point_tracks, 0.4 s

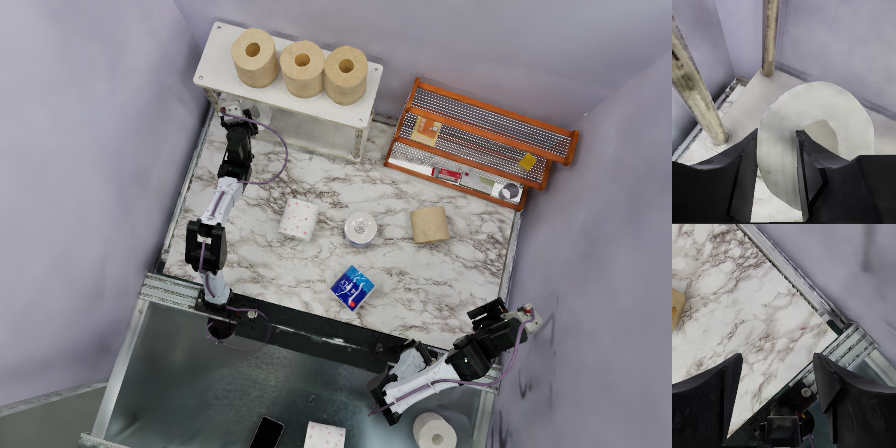R 415 256 1196, 58 -23 78, 53 84 -15, 68. L -292 -349 1412, -14 -93 35, 98 -18 -10, 32. Camera 1522, 0 -18 -98
0: (477.2, 340.4, 1.102)
1: (483.1, 306.5, 1.202)
2: (502.3, 335.2, 1.189)
10: (245.0, 145.4, 1.370)
11: (250.4, 110.5, 1.409)
12: (234.6, 113.9, 1.414)

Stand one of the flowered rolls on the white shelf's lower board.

0: (477.2, 340.4, 1.102)
1: (483.1, 306.5, 1.202)
2: (502.4, 335.3, 1.189)
10: (245.5, 145.5, 1.387)
11: (252.2, 109.1, 1.420)
12: (230.7, 115.0, 1.430)
